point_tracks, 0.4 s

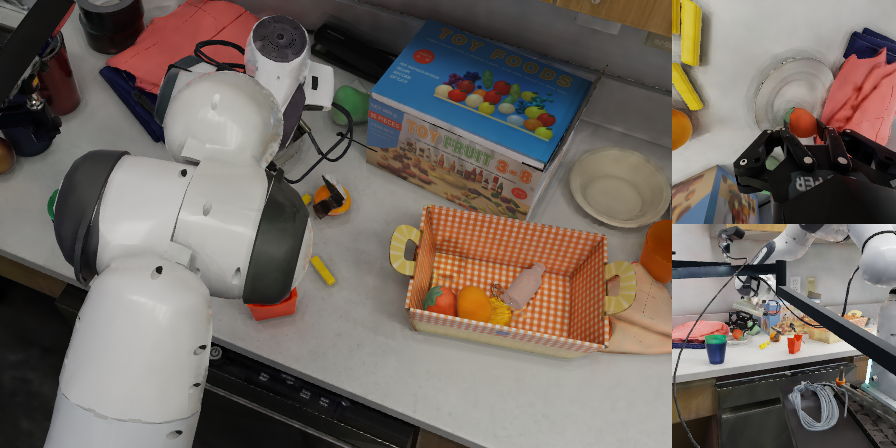R -113 -170 1333, -12 19 97, -67 -74 6, 49. Camera 1060, 0 -55 -84
0: (271.6, 98.5, 1.216)
1: (282.2, 137.9, 1.331)
2: (254.8, 107.7, 1.335)

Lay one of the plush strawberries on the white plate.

0: (271.5, 95.0, 1.216)
1: (273.3, 126.1, 1.332)
2: (262.1, 113.6, 1.333)
